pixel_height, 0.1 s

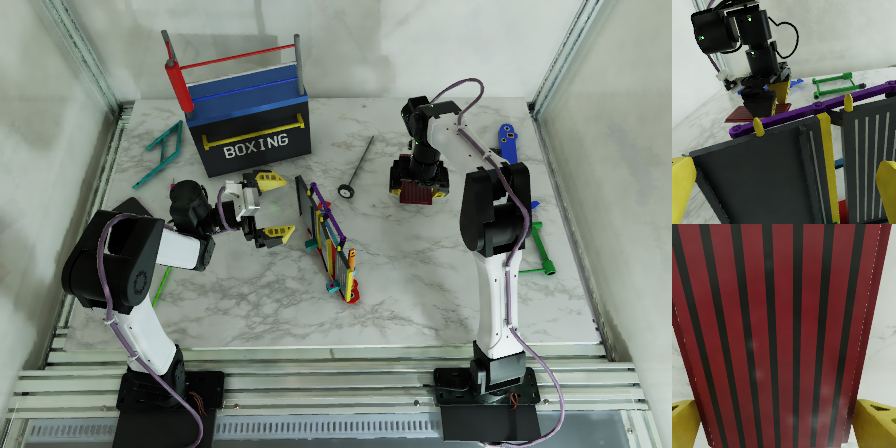R 192 885 597, 0 100 -1, 100 0 -8, 75. L -97 772 488, 98 -1 20, 20 21 -96, 92. Camera 946, 0 87 50, 100 -1 0

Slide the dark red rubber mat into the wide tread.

R416191059500500500459 L286206173500500500501
